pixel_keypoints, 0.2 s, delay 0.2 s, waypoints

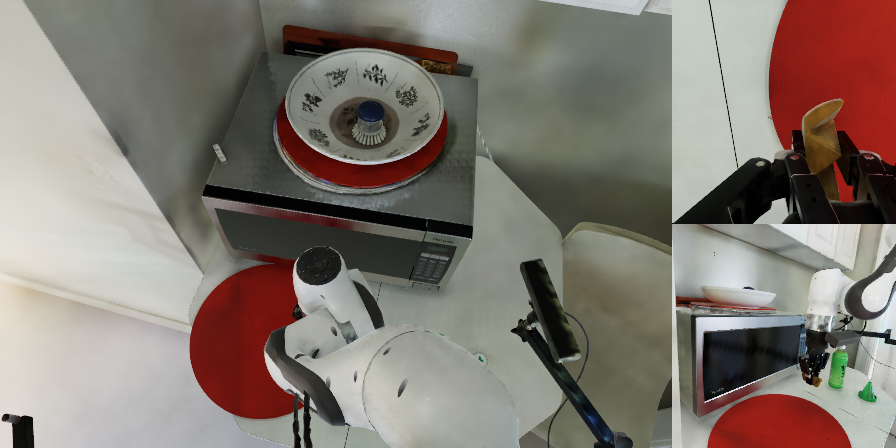R -20 233 940, 1 51 86, -94 -28 18, 24. Camera 1039, 0 -51 -86

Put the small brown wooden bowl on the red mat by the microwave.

R478651575484677569476673564
